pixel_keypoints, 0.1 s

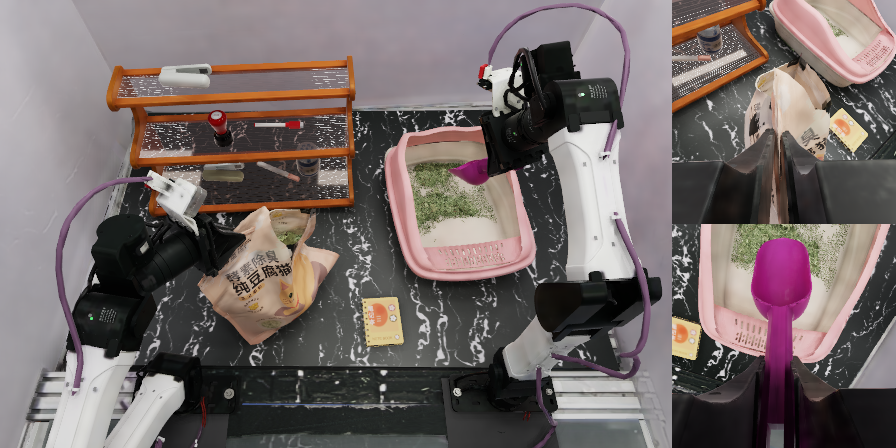R 283 -103 794, -15 6 99, 93 -34 16, 21. L -166 17 751, 64 -50 59, 77 40 -50, 8. Camera 934, -1 -51 -86

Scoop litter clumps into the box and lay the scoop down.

R702395500658424502668418498 L339594503403529491396520486
